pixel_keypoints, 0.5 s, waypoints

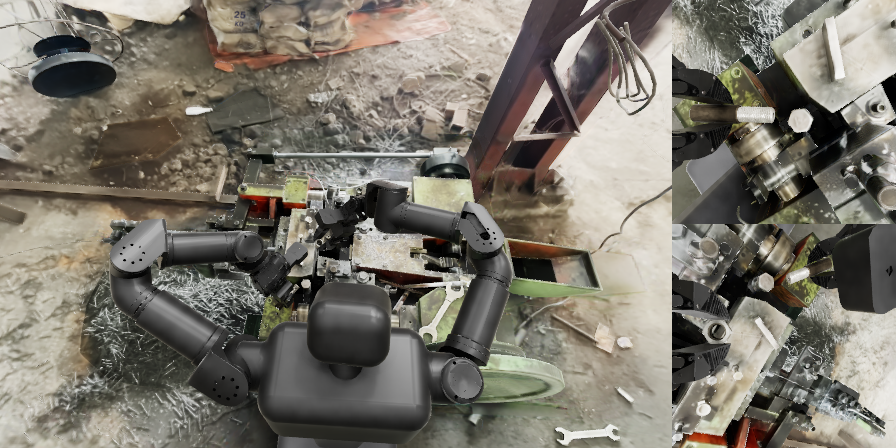R -51 60 1232, -55 52 65, -42 -85 32, 26. L -163 238 1189, 5 53 85, 78 51 -36, 22. Camera 1173, 1 -55 -84

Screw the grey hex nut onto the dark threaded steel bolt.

R523497485498530481495524467 L449563502459592503456584499
